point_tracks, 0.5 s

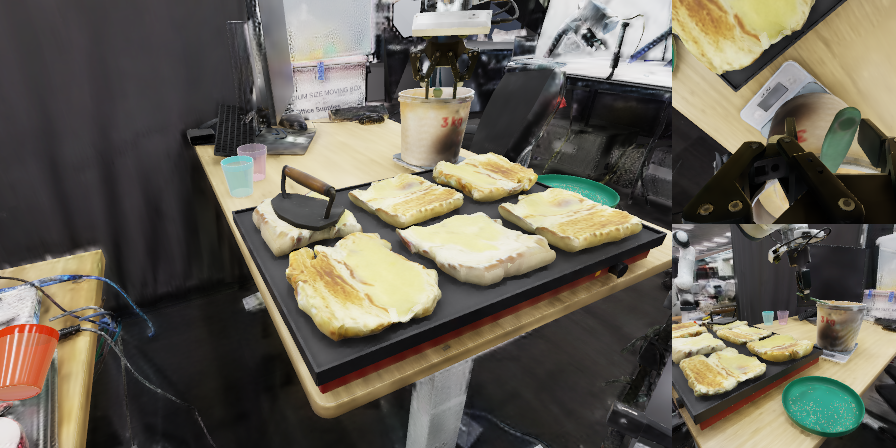R 232 -288 845, 9 76 64, -97 -9 25, 54. Camera 382, -2 -87 -48
0: (445.5, 35.5, 0.768)
1: (458.1, 94.0, 0.836)
2: (423.6, 93.9, 0.855)

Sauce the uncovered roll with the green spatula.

0: (442.5, 40.0, 0.782)
1: (449.8, 97.0, 0.854)
2: (424.6, 96.3, 0.868)
